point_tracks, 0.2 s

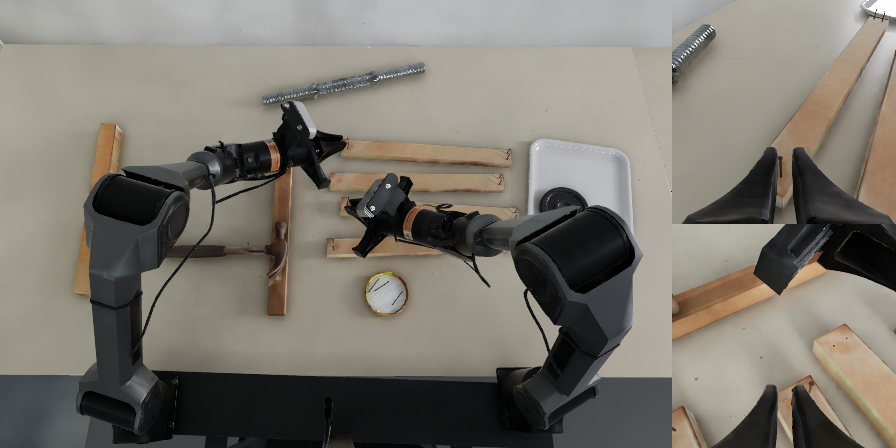R 33 -30 858, -69 -22 69, 54 -78 30, 9. L 2 -154 893, 83 -23 51, 44 84 -32, 9. Camera 851, 0 -34 -94
0: (406.4, 221.6, 0.776)
1: (349.9, 213.7, 0.854)
2: (358.4, 201.5, 0.862)
10: (281.3, 152.9, 0.831)
11: (340.4, 149.3, 0.888)
12: (333.8, 137.3, 0.897)

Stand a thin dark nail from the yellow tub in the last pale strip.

0: (418.3, 221.0, 0.752)
1: (362.2, 211.4, 0.836)
2: (371.1, 199.7, 0.844)
10: (282.8, 155.2, 0.825)
11: (341.5, 151.7, 0.885)
12: (335.2, 139.6, 0.892)
